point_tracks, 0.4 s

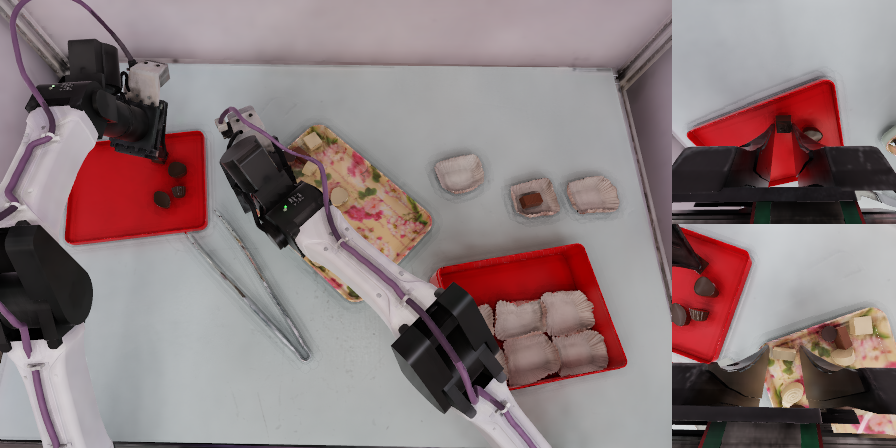R -135 -78 787, -35 -43 83, 89 -42 15, 47. L -334 -135 813, 9 -7 99, 97 21 -7, 23. Camera 750, 0 -33 -94
0: (276.2, 207.1, 0.688)
1: (243.4, 187.9, 0.782)
2: (277.6, 172.7, 0.793)
10: (118.3, 143.6, 0.694)
11: (167.2, 153.4, 0.812)
12: (145.1, 148.8, 0.815)

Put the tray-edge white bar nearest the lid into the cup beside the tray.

0: (275.5, 204.9, 0.673)
1: (246.7, 183.6, 0.770)
2: (272.6, 172.1, 0.777)
10: (114.2, 140.6, 0.682)
11: (167.0, 151.4, 0.800)
12: (139.4, 145.6, 0.803)
